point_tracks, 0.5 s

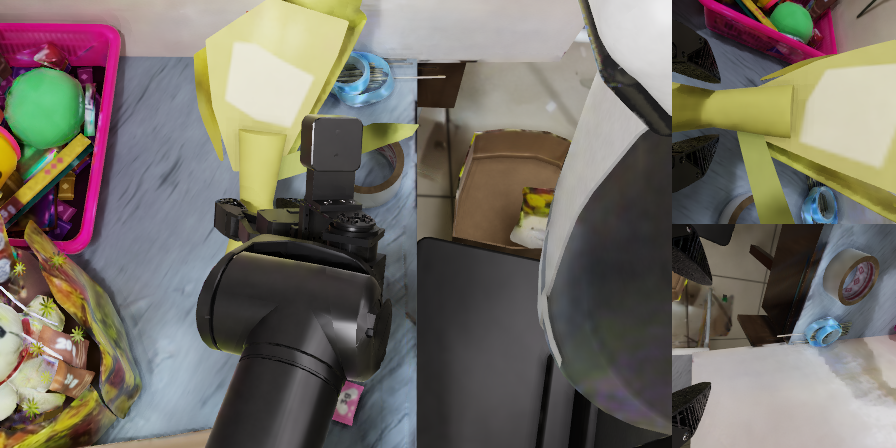R 295 -149 984, -59 -26 77, 8 -96 -27, 92. L -88 -21 912, -39 -28 88, 92 -2 40, 52. Camera 967, 0 -36 -93
0: (678.5, 113.9, 0.892)
1: (579.0, 144.9, 0.999)
2: (594.0, 49.2, 0.969)
10: (293.2, 236.9, 0.807)
11: (286.1, 204.4, 0.927)
12: (223.5, 205.0, 0.898)

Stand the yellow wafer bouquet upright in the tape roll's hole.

0: (678.6, 113.9, 0.892)
1: (579.1, 144.9, 0.999)
2: (594.0, 49.2, 0.969)
10: (334.2, 223.3, 0.813)
11: (326.8, 163.5, 0.918)
12: (269.0, 167.2, 0.896)
